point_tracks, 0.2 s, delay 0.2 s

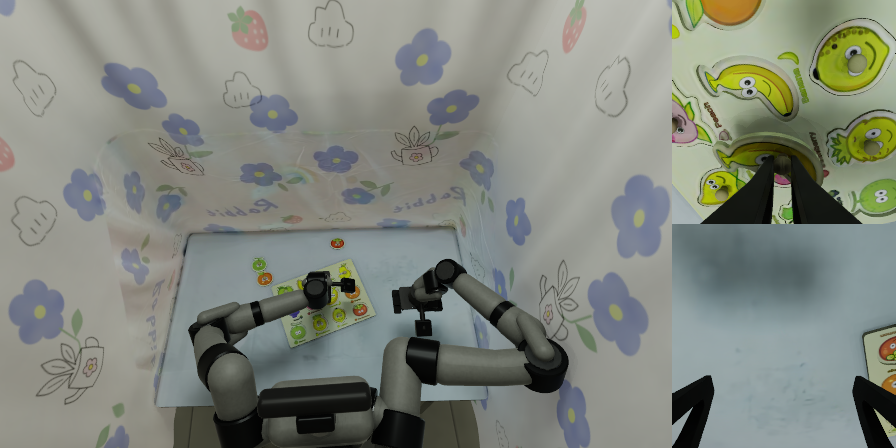R 232 250 1203, 2 51 86, -100 5 -1, 89. L -47 238 1313, 4 52 85, 2 85 -52, 10. Camera 1299, -2 -52 -85
0: (420.1, 293.2, 1.100)
1: (432.0, 306.7, 1.204)
2: (395.5, 308.8, 1.203)
10: (318.8, 282.6, 1.211)
11: (321.5, 301.6, 1.305)
12: (321.5, 292.7, 1.321)

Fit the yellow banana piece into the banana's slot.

0: (420.2, 293.1, 1.100)
1: (432.1, 306.7, 1.204)
2: (395.6, 308.7, 1.203)
10: (330.0, 281.9, 1.226)
11: (331.8, 299.4, 1.323)
12: (331.7, 293.6, 1.333)
